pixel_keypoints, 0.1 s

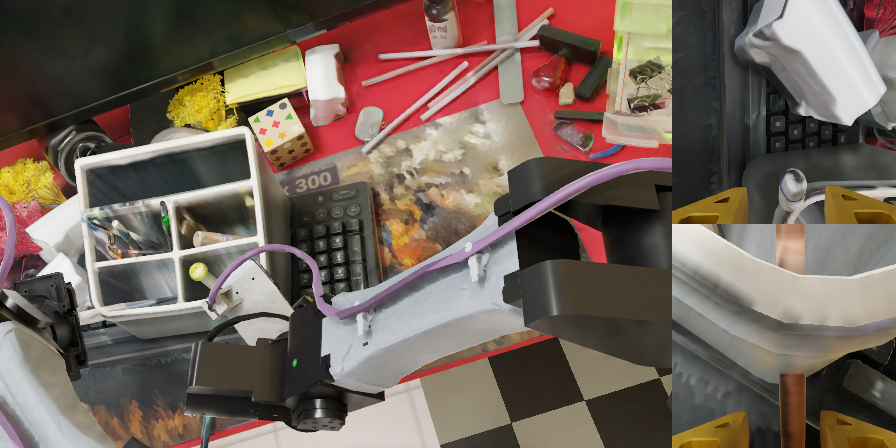R -49 110 777, -15 -17 97, 74 -67 0, 24. L -274 103 728, -14 5 99, -22 -98 2, 27. Camera 735, -26 -47 -84

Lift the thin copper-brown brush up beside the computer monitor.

R468716500442673500471636500 L191674500220623500229685500
